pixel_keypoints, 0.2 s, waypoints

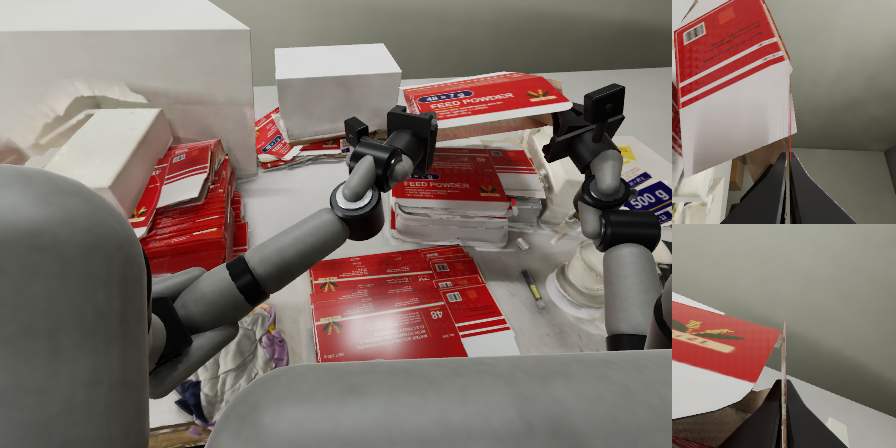R 384 -211 582, -22 -86 47, 92 -34 -20, 2. L 155 -177 549, 54 -66 53, -12 -68 -72, 2. Base. Camera 543, 1 -68 -73

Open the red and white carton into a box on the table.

R746407542718318499728315503 L578424519605347508604360502 B499499500
